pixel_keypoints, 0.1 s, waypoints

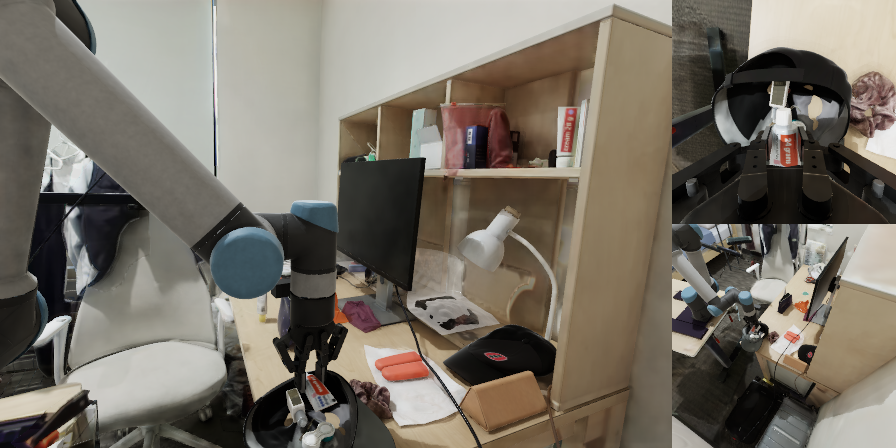R -44 265 564, -4 99 14, 86 -4 51, 27. Camera 451, 3 -99 -14

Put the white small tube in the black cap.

R450637465443740481455736454
